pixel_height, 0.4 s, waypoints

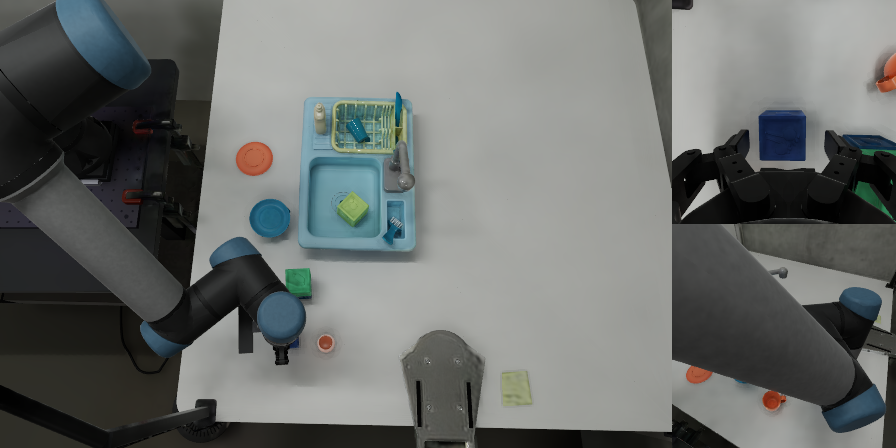R -121 1006 59, -13 99 -3, -7 2 100, 72. Camera 1095, 0 96 29, 100 0 0

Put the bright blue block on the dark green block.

R284335088503500502501
